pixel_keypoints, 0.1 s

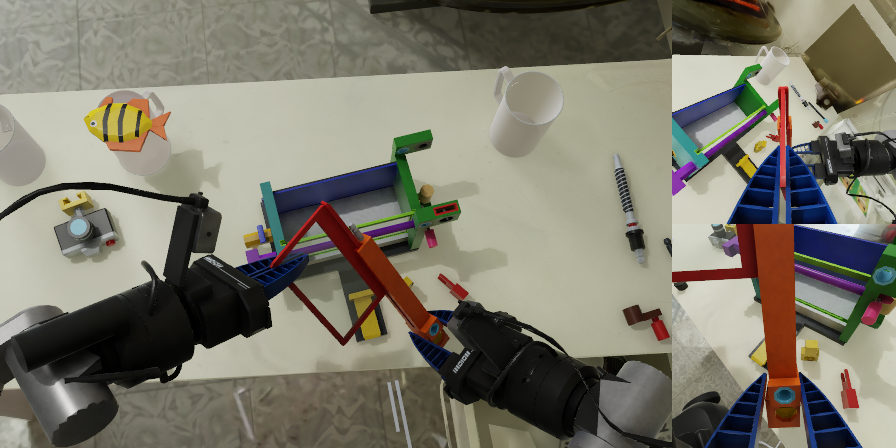R 118 137 1050, -65 -28 71, 63 -72 29, 31. L -43 44 888, 78 -33 53, 62 28 -74, 4. Camera 1125, 0 -28 -96

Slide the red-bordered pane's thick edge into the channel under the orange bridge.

R662712500582670503597642497 L380643518476583519466576515
